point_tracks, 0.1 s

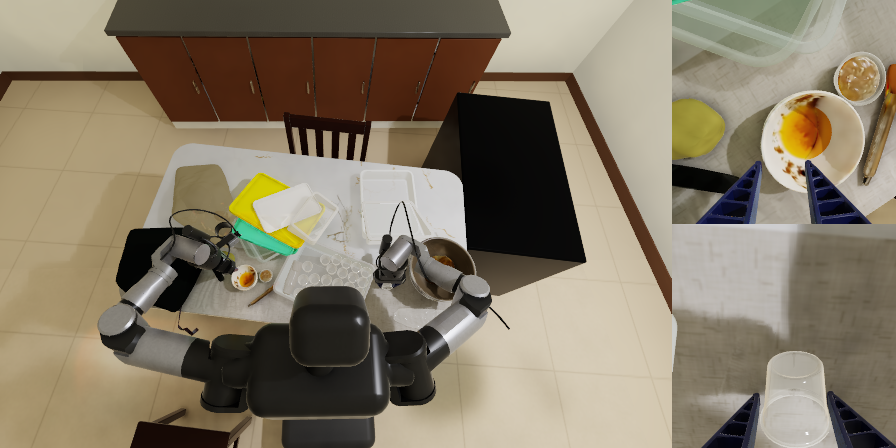R 210 257 1263, -2 52 86, 100 2 1, 47. L -398 166 1188, 24 28 93, 79 50 -36, 32. Camera 1271, 2 -41 -91
0: (391.9, 275.2, 1.160)
1: (378.7, 285.9, 1.263)
2: (394.9, 286.2, 1.263)
10: (215.2, 261.4, 1.077)
11: (238.4, 270.3, 1.179)
12: (229.5, 262.9, 1.198)

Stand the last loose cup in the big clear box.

0: (392.6, 278.3, 1.151)
1: (379.0, 286.5, 1.258)
2: (395.4, 286.8, 1.259)
10: (215.2, 261.4, 1.077)
11: (238.4, 270.3, 1.179)
12: (229.6, 263.0, 1.197)
